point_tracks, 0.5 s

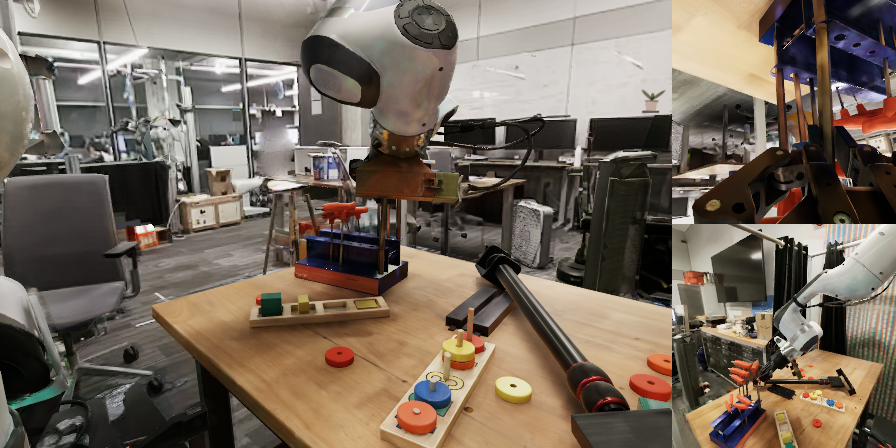R 85 -49 723, -1 47 88, -100 -5 2, 11. Camera 277, -2 -98 -21
0: (394.2, 152.8, 0.617)
1: (393.8, 196.3, 0.723)
2: (376.0, 195.3, 0.723)

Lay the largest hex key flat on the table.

0: (395.0, 121.7, 0.609)
1: (391.2, 170.1, 0.715)
2: (379.5, 169.5, 0.715)
